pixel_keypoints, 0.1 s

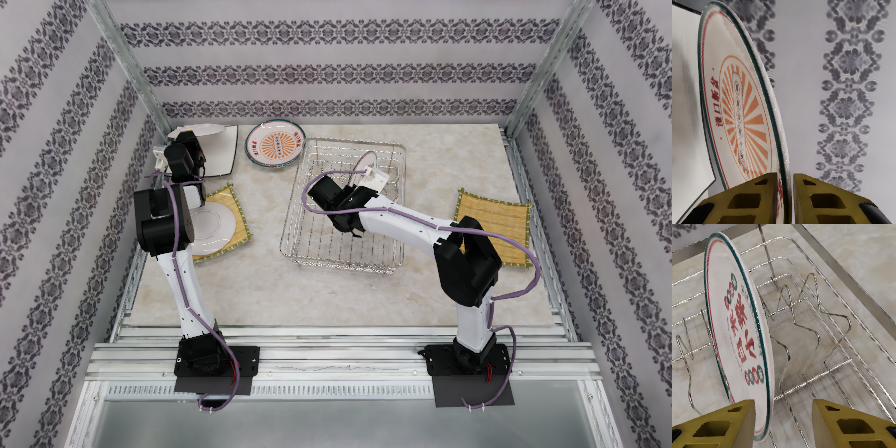R 84 -69 965, 35 -32 88, 84 52 -15, 27. L -434 -264 1102, -20 -81 55, -4 -56 -83, 6. Camera 956, -1 -50 -87

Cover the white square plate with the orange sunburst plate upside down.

R519474522522449521540464521 L354412499355365503359383514
